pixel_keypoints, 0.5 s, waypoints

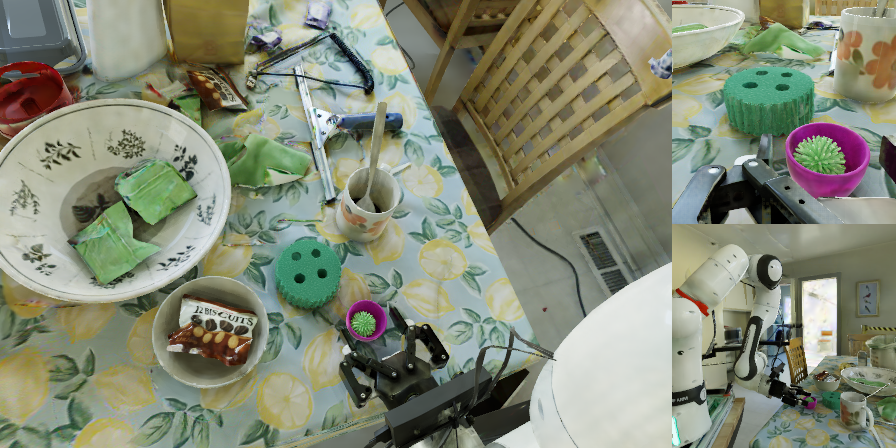R 46 141 720, -44 -70 57, 90 -30 32, 74. Camera 720, 17 -45 -88

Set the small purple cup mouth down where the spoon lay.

R573754506514657519546636501
